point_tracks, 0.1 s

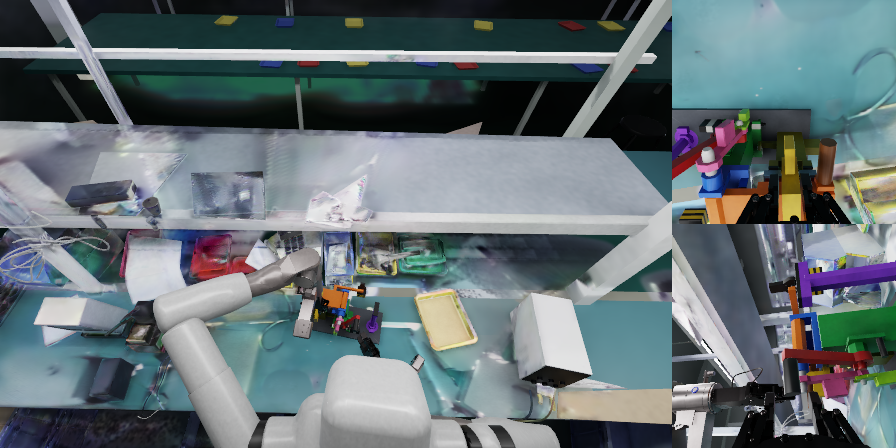R 85 367 1008, -47 -75 47, -18 60 78, 31. L -67 286 1042, 0 63 77, -98 -14 11, 20. Camera 1192, 1 -63 -77
0: (382.5, 375.0, 0.952)
1: (364.4, 335.9, 0.988)
2: (360.5, 340.9, 1.029)
10: (313.8, 293.5, 0.949)
11: (309.9, 309.3, 1.044)
12: (321.6, 311.3, 1.039)

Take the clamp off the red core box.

0: (382.5, 374.9, 0.952)
1: (364.5, 335.8, 0.988)
2: (360.5, 340.8, 1.029)
10: (313.5, 293.1, 0.950)
11: (309.4, 308.8, 1.045)
12: (321.5, 310.9, 1.040)
